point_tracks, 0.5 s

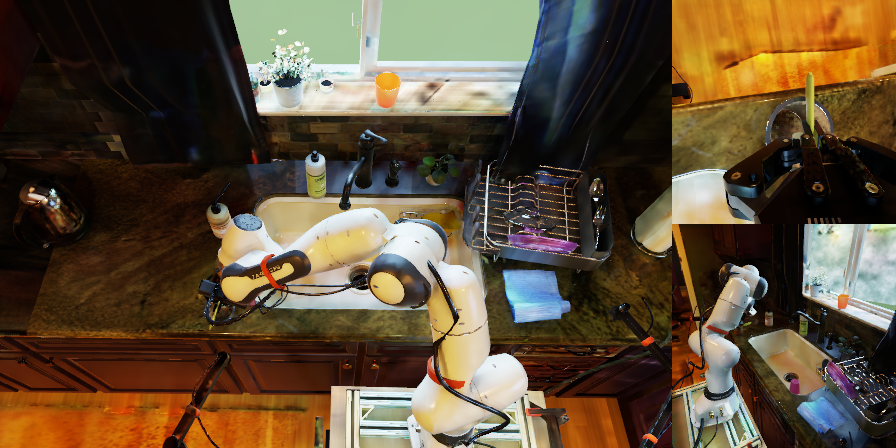R -332 233 1432, -36 69 63, -93 -32 -18, 7. Camera 1423, 0 -52 -86
0: (227.0, 280.6, 1.356)
1: (222.0, 308.7, 1.434)
2: (212.8, 306.0, 1.429)

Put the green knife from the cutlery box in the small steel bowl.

0: (225.8, 282.9, 1.363)
1: (219.1, 309.7, 1.441)
2: (212.2, 307.6, 1.437)
